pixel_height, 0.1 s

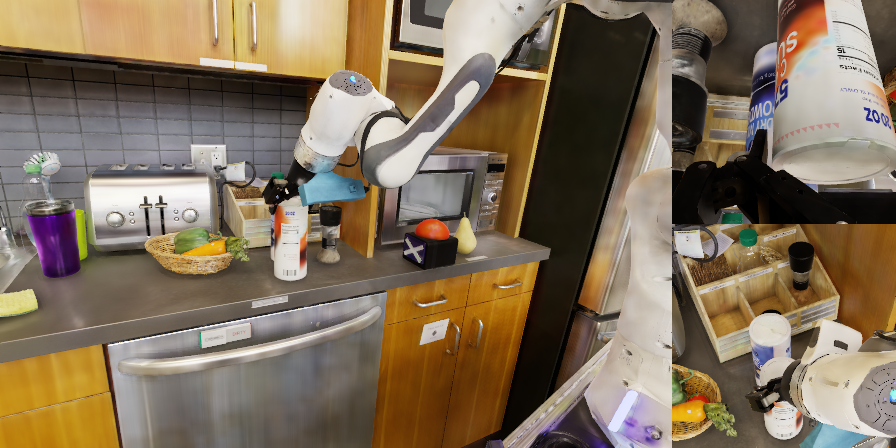R -97 209 797, -35 77 54, -83 0 -55, 87. Camera 367, 1 29 96, 100 -5 0

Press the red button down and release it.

R290209159500500500500
